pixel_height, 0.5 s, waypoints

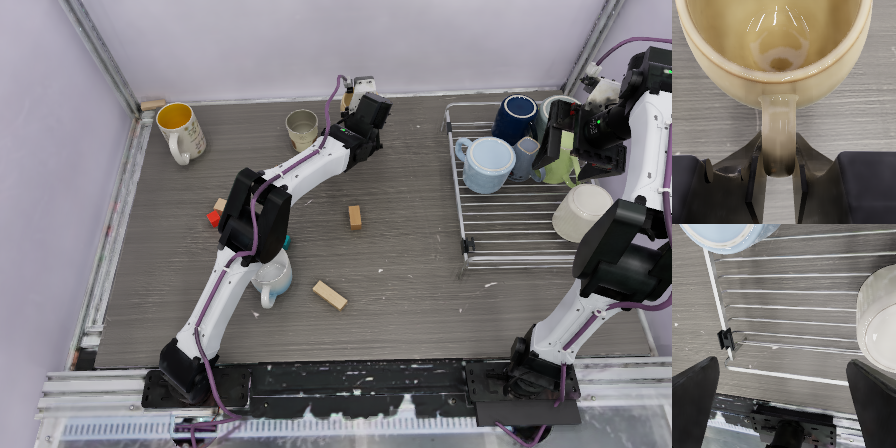R 377 713 517, -24 90 36, 95 29 -9, 89. L 25 865 731, 3 57 82, 100 -7 1, 17. Camera 942, -4 87 50, 100 5 0

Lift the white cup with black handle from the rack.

R598185202506499470500 L363140070499498508483
